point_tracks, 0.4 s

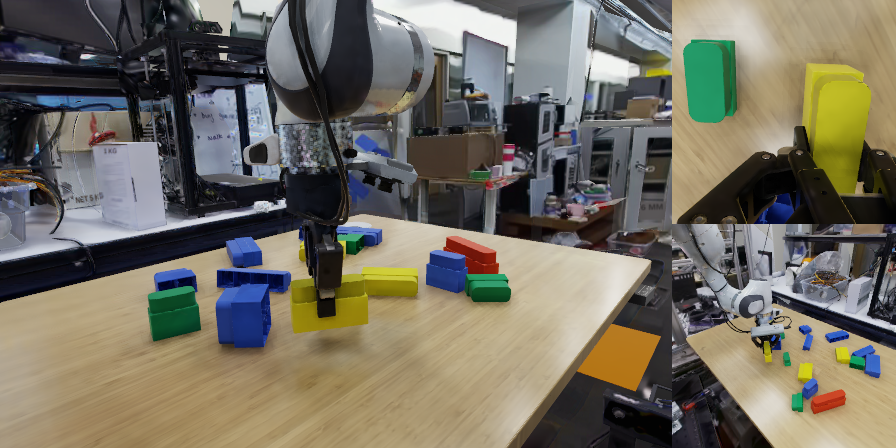R -16 96 538, 5 98 22, 21 20 -96, 32. Camera 275, -2 -97 -22
0: (318.1, 206.6, 0.512)
1: (320.0, 293.4, 0.563)
2: (327.4, 308.9, 0.513)

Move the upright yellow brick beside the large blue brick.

0: (316.0, 230.1, 0.518)
1: (318.6, 318.4, 0.555)
2: (321.4, 325.3, 0.536)
